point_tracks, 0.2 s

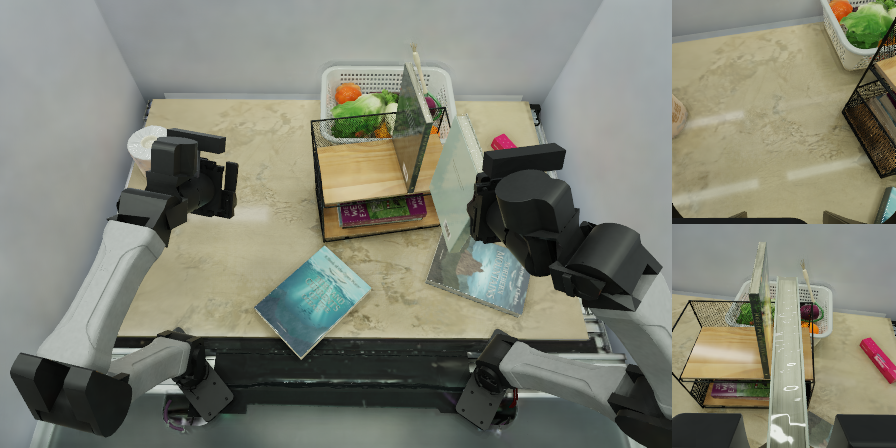R 222 -23 681, -13 -51 85, 99 -13 8, 16. L -231 -46 845, 15 -29 94, 98 19 -10, 61. Camera 939, 1 -49 -87
0: (512.8, 252.6, 0.579)
1: (465.4, 211.1, 0.680)
2: (487.1, 208.2, 0.682)
10: (189.6, 217.3, 0.732)
11: (238.3, 204.4, 0.841)
12: (199.1, 196.7, 0.849)

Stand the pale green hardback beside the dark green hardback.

0: (503.5, 233.5, 0.598)
1: (462.6, 197.0, 0.701)
2: (474.4, 195.3, 0.702)
10: (189.6, 217.2, 0.732)
11: (238.1, 204.3, 0.841)
12: (199.3, 196.8, 0.849)
